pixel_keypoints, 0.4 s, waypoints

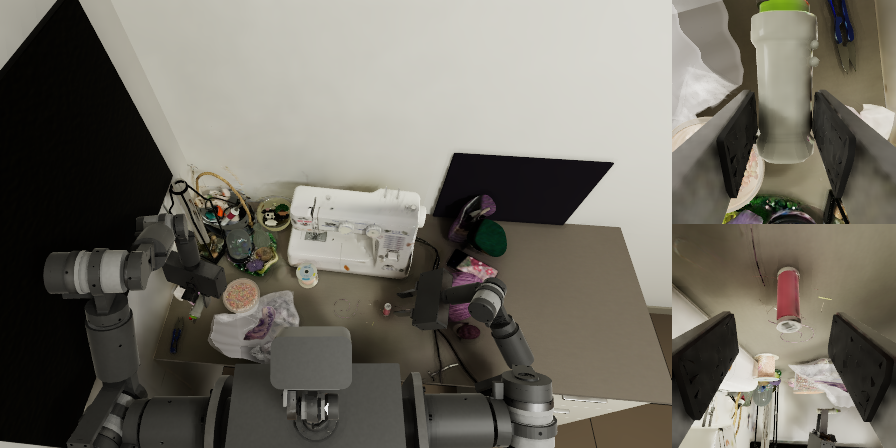R 191 236 1200, -62 27 73, -25 82 -51, 51. L -379 213 1150, -8 70 71, -95 -28 16, 30. Camera 1230, 0 -53 -85

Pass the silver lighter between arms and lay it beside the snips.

R597612501567606499562634502 L359612555362645548367648553
